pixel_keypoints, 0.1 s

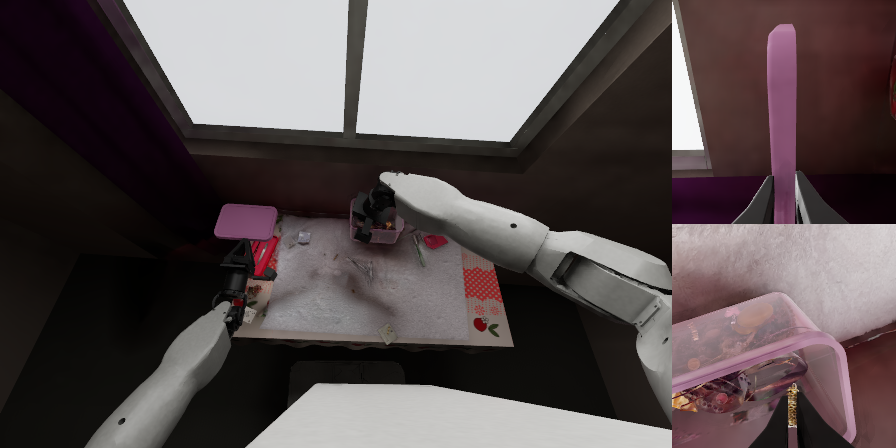R 86 -16 849, -19 34 92, -92 -38 -5, 5. L -263 56 794, 7 -88 47, -1 47 88, 11. Base. Head 0 62. Camera 878, 1 -47 -89

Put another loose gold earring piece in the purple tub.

R544467512532490510528488509 L400589500411531494410526507 B500500500 E500500
